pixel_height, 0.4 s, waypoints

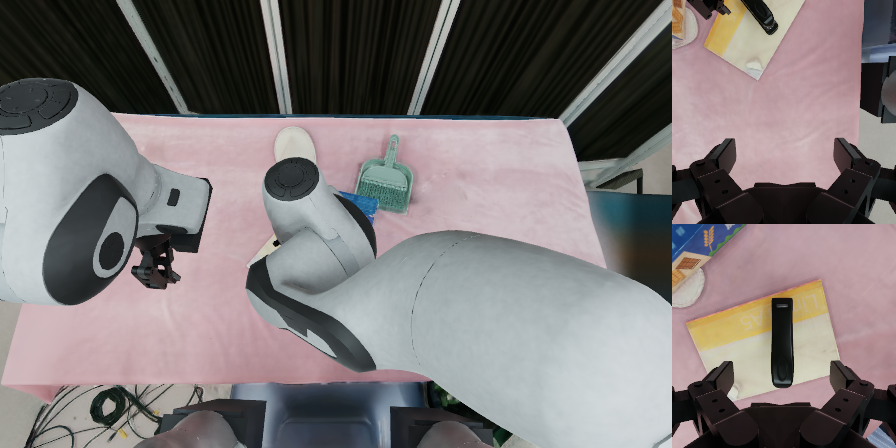R -47 719 221, 0 100 -1, 60 -1 -80, 85. L -237 549 180, -2 100 -2, -7 -2 -100, 85. Camera 841, 2 92 38, 100 -2 0

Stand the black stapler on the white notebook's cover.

R307258122500500500501
